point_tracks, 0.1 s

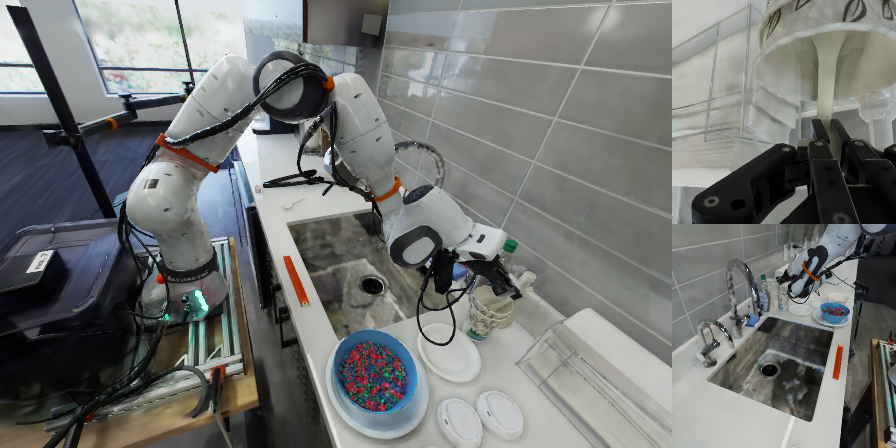R 418 161 641, 73 66 20, 25 -53 81, 10. Camera 634, 7 -82 -57
0: (482.6, 260.6, 0.617)
1: (516.0, 297.5, 0.629)
2: (512.4, 288.3, 0.653)

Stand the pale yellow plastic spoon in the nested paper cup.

0: (476.4, 265.8, 0.623)
1: (509.6, 300.8, 0.638)
2: (507.5, 294.4, 0.654)
